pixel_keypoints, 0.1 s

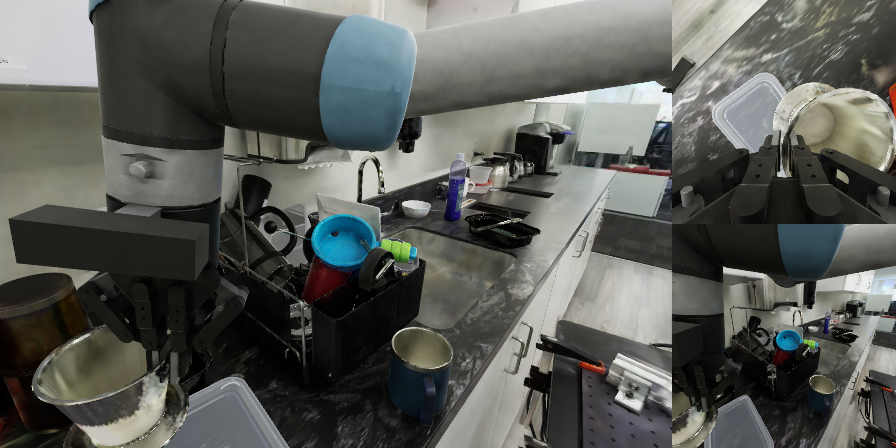R -149 121 291, -16 93 33, -98 -12 -12, 6. Camera 588, 0 -94 -34

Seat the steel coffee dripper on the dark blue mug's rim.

R417502524418683522396679529
